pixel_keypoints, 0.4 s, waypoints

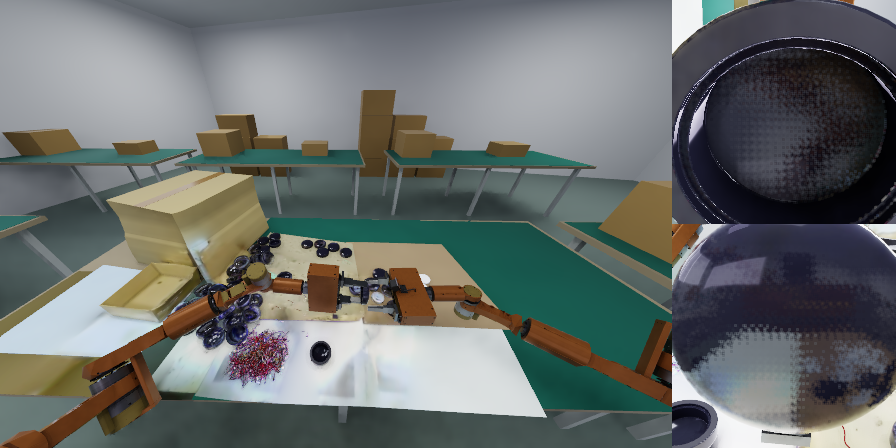R 99 202 541, -100 3 4, 2 -57 82, 79. L 72 197 541, 100 8 -3, 5 -85 -52, 62. Base. Camera 635, 0 -84 -54

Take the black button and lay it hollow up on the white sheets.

R583585525553635535538583516 L483598468526603511517626499 B500500500
